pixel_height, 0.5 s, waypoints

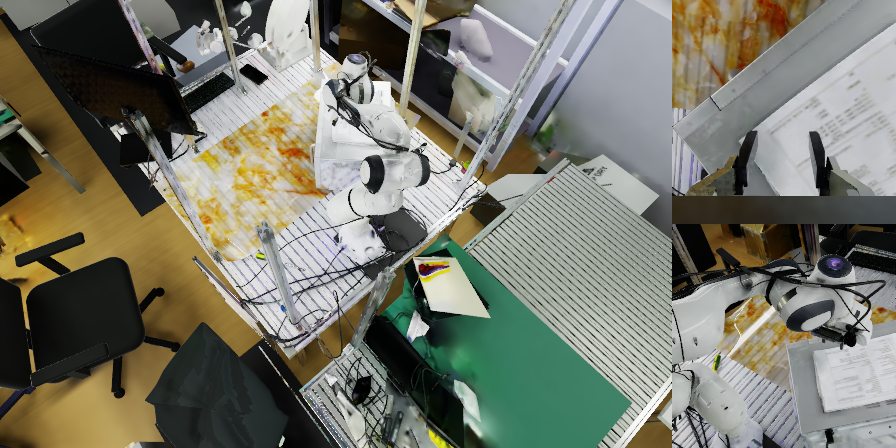R 12 1400 1203, -19 98 -2, 62 14 77, 44. Camera 1745, 0 89 46, 100 0 0

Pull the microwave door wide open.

R313130324513437495501
